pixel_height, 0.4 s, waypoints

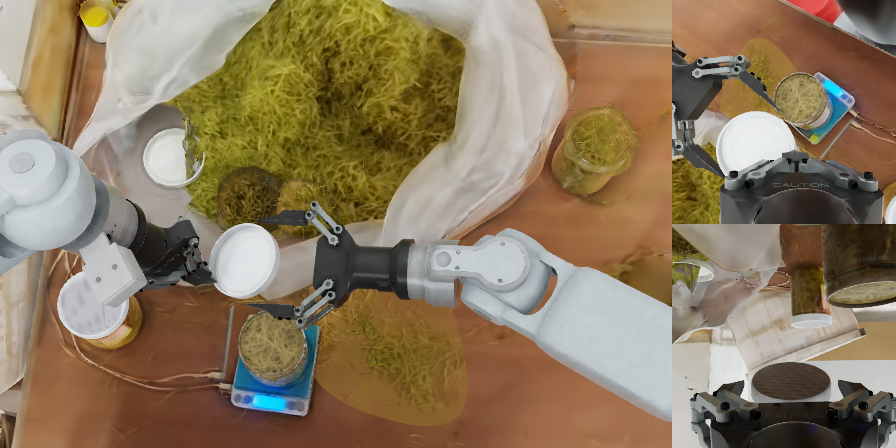R -98 1032 269, -97 22 10, -10 -1 -99, 101. L -145 1036 250, 41 91 -4, -78 32 -54, 1. Camera 1250, 0 96 29, 100 0 0

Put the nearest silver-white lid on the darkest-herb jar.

R237263214500500500501 L212279214500500500499
